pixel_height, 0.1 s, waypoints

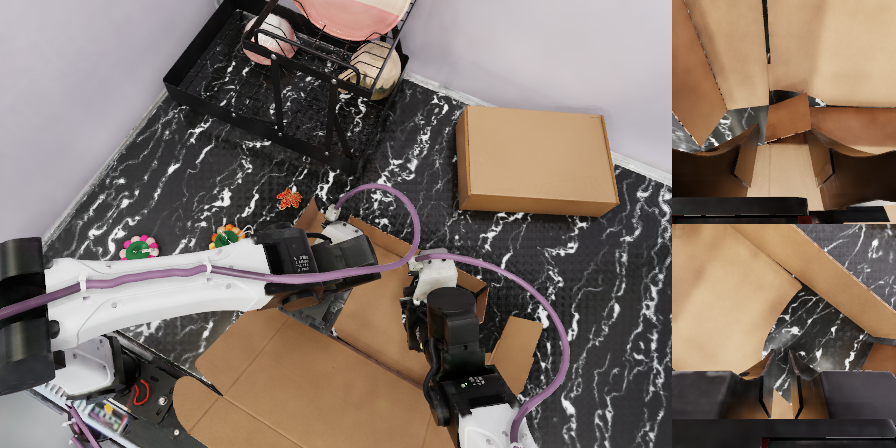R 133 730 118, -10 74 66, 99 -1 16, 15. L -54 691 115, 5 99 15, 88 2 -48, 57. Camera 750, -1 94 35, 100 1 0

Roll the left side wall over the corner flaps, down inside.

R416315016496499501501 L306296058499501498499
